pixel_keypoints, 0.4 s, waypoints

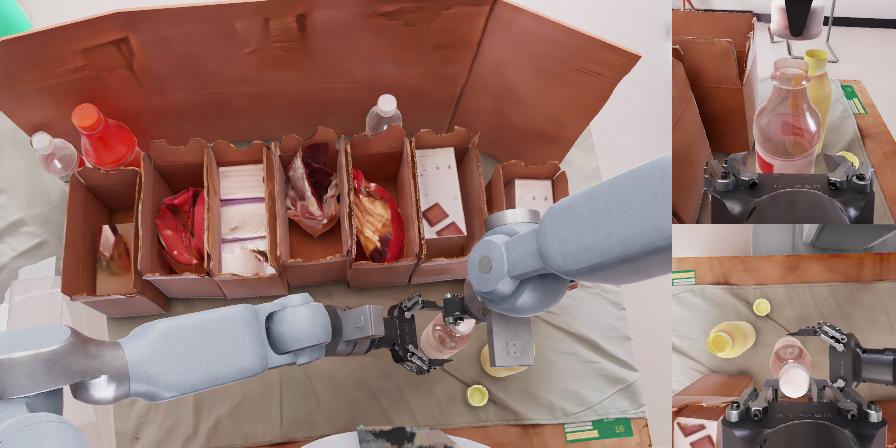R 186 141 920, 0 32 95, -100 3 -1, 34. L 186 186 1060, 81 13 57, 7 95 -31, 83. Camera 1172, 0 -31 -95

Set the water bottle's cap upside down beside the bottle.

R645620500634643500619644500 L556661497615712496607617498
